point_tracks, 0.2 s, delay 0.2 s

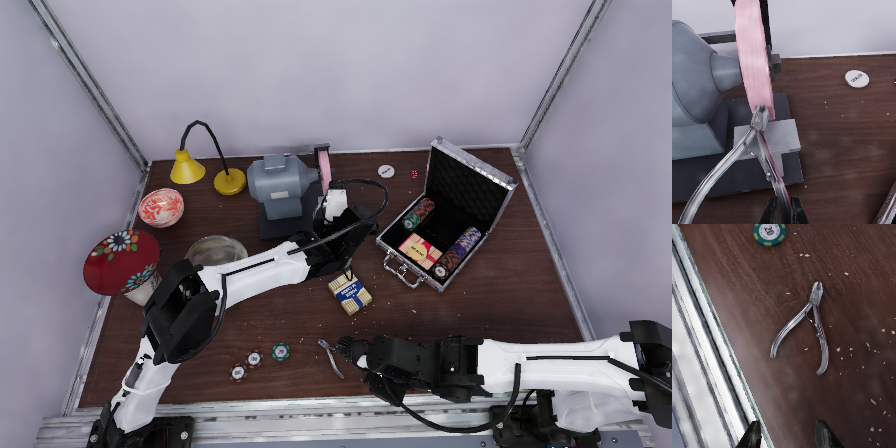R 65 289 765, -47 31 83, 39 -77 51, 35. L 2 -20 910, -1 -45 89, 100 1 1, 9. Camera 882, -2 -56 -83
0: (407.1, 371.7, 0.665)
1: (364.1, 384.7, 0.751)
2: (373.9, 358.0, 0.779)
10: (337.1, 240.3, 0.803)
11: (342.9, 215.4, 0.910)
12: (330.4, 215.3, 0.910)

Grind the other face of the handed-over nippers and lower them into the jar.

0: (407.0, 371.6, 0.665)
1: (364.1, 385.0, 0.751)
2: (374.1, 357.8, 0.779)
10: (337.2, 240.2, 0.803)
11: (340.9, 215.3, 0.910)
12: (332.4, 215.3, 0.910)
